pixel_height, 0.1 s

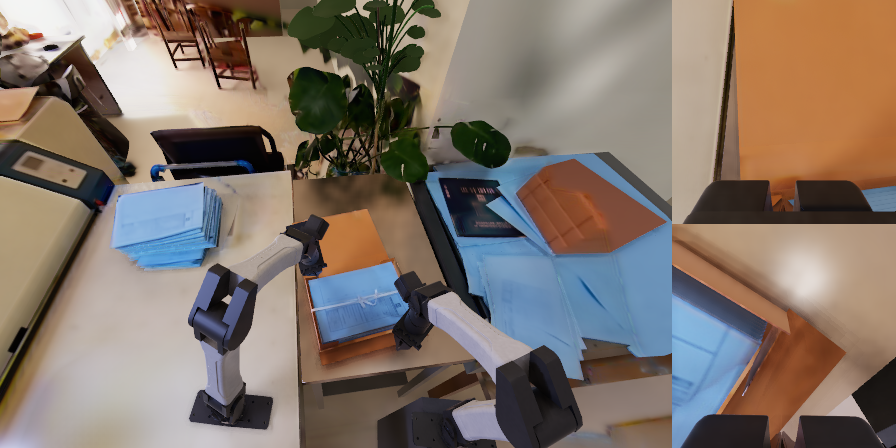R 188 823 214, -1 100 -4, 72 -2 -70, 0. L -48 814 435, 8 93 36, 96 -16 22, 0. Camera 865, 1 79 62, 100 -2 0

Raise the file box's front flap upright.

R393326059518502503501 L314272054499497503500
